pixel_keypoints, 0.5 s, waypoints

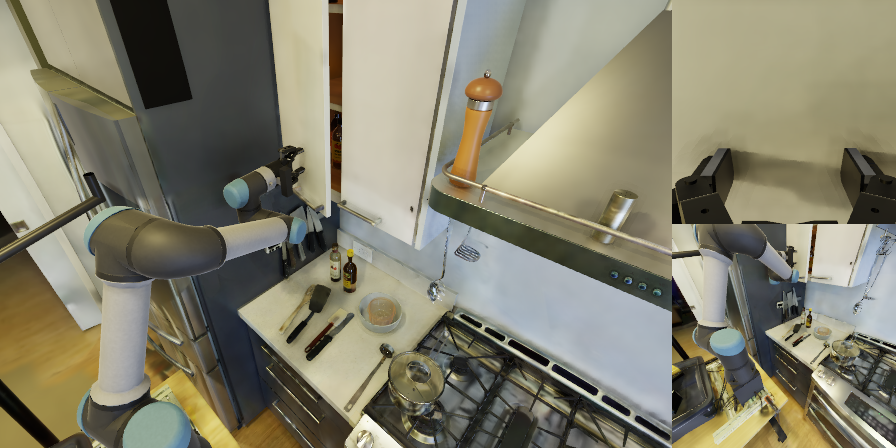R -120 -218 1147, 59 -47 66, 0 81 58, 60. Camera 1154, 0 -81 -58

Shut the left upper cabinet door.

R446423506468385504470421509
